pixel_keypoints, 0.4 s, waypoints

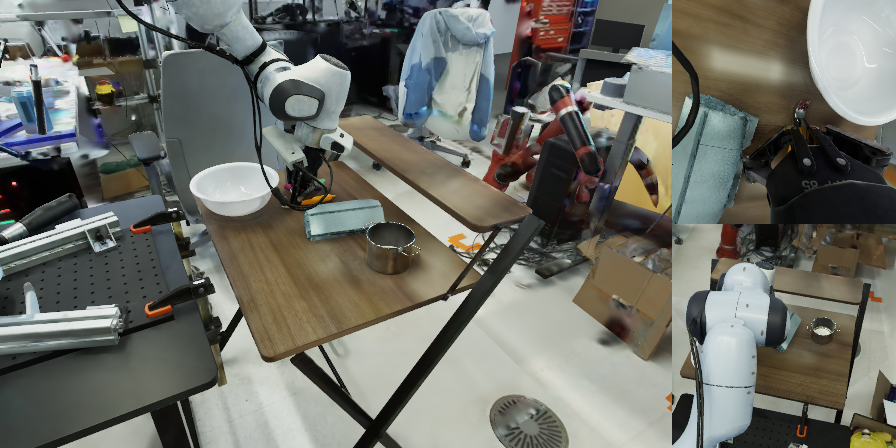R -98 -56 1030, -28 78 56, -56 -61 56, 11. Camera 520, 0 -85 -53

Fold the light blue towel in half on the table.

R469403481458471482454465476
